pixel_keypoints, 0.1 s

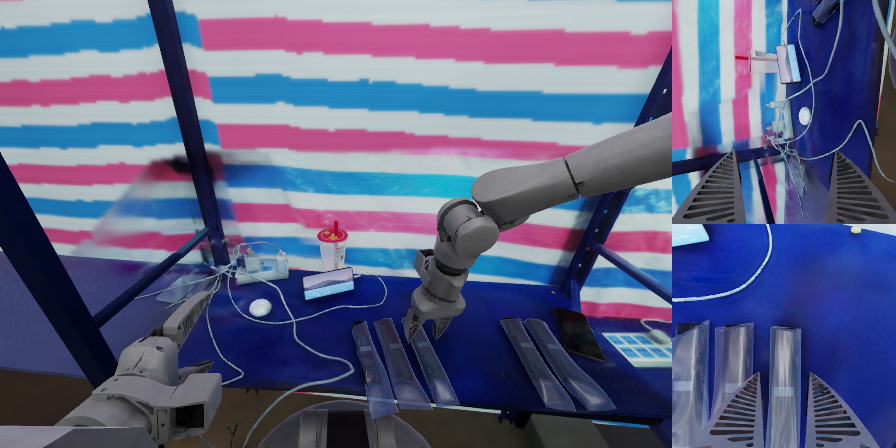R 209 268 655, -2 80 60, 99 -6 12, 59. L -235 191 488, 0 -8 100, -2 100 8, 119. Base. Camera 565, 0 -89 -45

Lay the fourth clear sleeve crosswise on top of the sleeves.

R601610489572660490606654492 L329720499 B500500500
